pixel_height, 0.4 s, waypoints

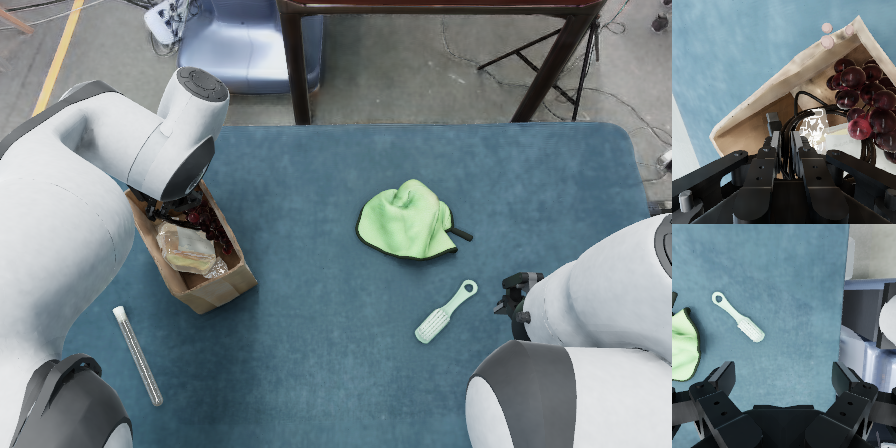R 214 572 71, -2 100 -2, -2 -3 -100, 85. L -331 746 344, -48 86 -15, 88 47 -11, 10. Camera 876, 0 92 39, 100 0 0

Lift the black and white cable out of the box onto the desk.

L137177260487509491490
